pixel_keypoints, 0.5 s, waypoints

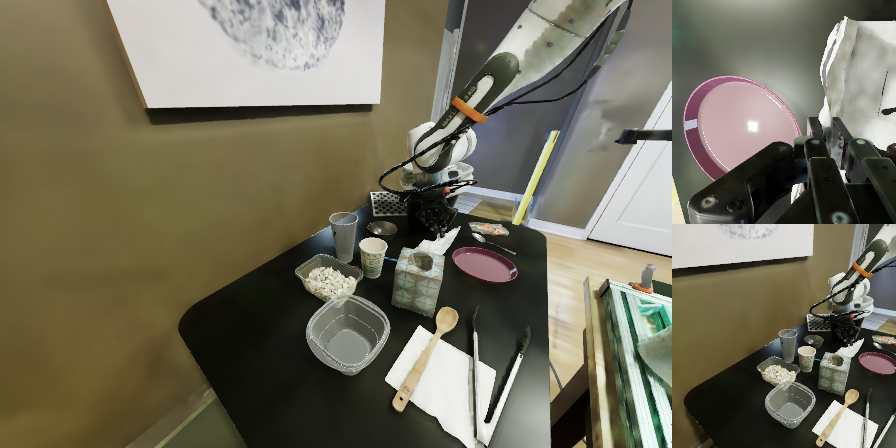R 346 33 723, 29 93 23, -66 2 75, 9. Camera 499, -3 -89 -46

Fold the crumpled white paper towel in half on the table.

R570472601584518583579519572
